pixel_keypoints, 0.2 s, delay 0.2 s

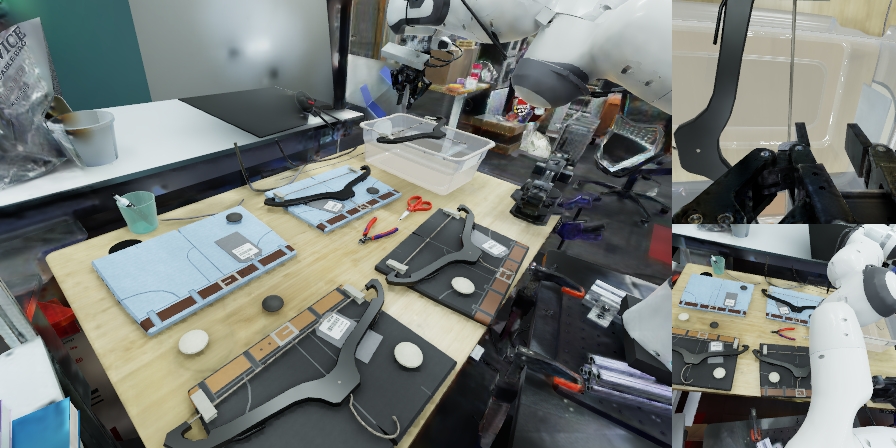R 221 -389 1047, -8 70 71, -74 -52 43, 33. Camera 481, 7 -83 -56

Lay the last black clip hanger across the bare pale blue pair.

R583256503580319503568312499
